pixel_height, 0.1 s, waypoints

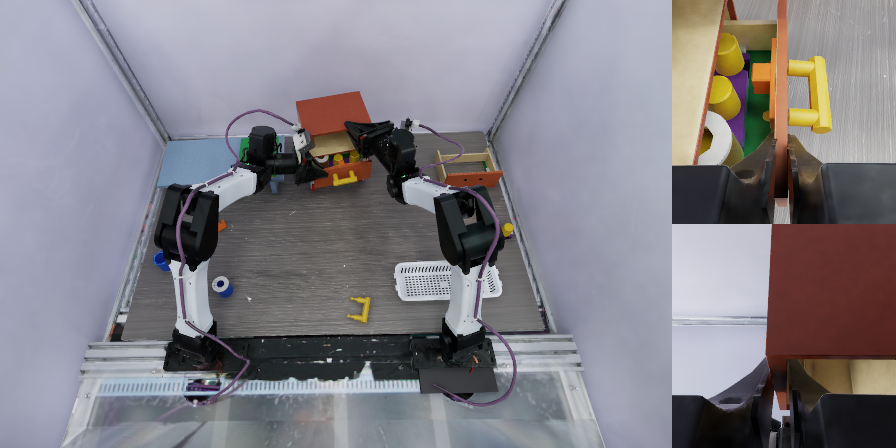R 32 686 708, -47 0 88, 0 100 0, 8. L -43 780 631, 95 23 22, 23 0 -97, 8. Camera 929, -1 86 51, 100 1 0

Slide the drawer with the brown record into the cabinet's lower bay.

R351127241499501500492 L323168155500500498492
